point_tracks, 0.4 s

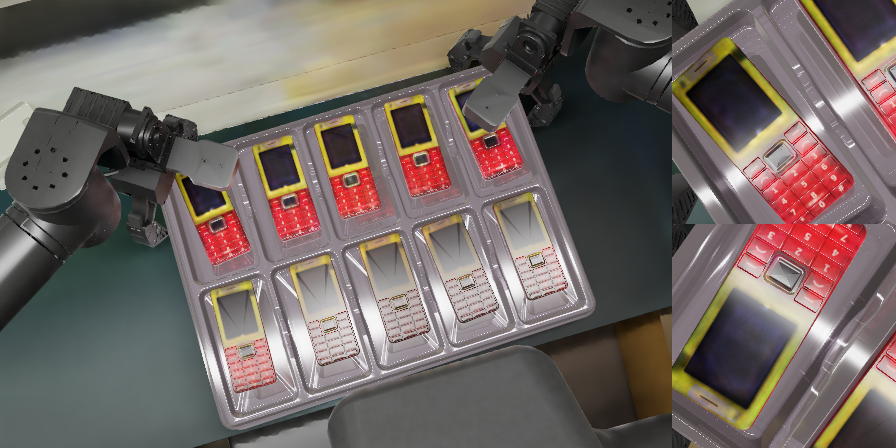R 225 -179 1059, -2 21 98, -79 -60 11, 108. L -216 -42 1003, 2 19 98, -29 94 -17, 108. Camera 1007, 0 -18 -98
0: (513.7, 64.2, 0.942)
1: (528.8, 125.5, 1.052)
2: (456.1, 74.2, 1.066)
10: (154.0, 170.4, 0.885)
11: (161.8, 237.4, 0.992)
12: (192.7, 149.8, 1.014)

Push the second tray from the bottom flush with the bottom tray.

0: (513.7, 64.3, 0.942)
1: (528.9, 125.6, 1.052)
2: (456.1, 74.3, 1.066)
10: (160.3, 166.7, 0.878)
11: (167.7, 233.9, 0.986)
12: (198.8, 145.6, 1.006)
